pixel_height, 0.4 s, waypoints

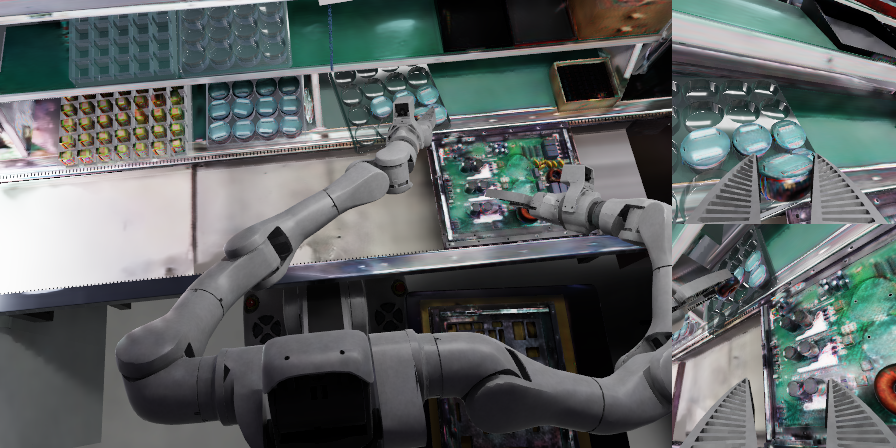R 383 1152 453, -52 73 43, 81 59 -3, 81. L 194 1162 694, 27 60 75, 95 -30 -11, 59. Camera 1252, -2 95 32, 100 2 0

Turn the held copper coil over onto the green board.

R484193140494517547501 L413136113521503452493
